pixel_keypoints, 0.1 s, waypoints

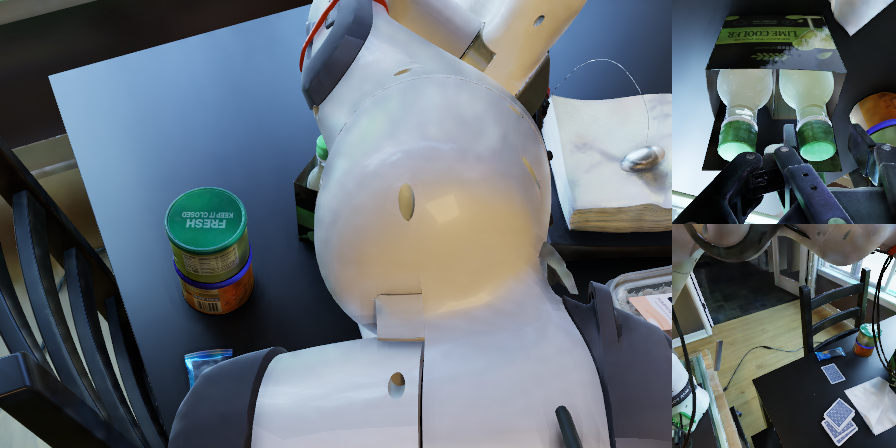R 35 -61 958, -38 40 84, -50 68 -54, 44. Camera 883, 0 -61 -80

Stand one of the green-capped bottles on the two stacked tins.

R581334505549384507518444506
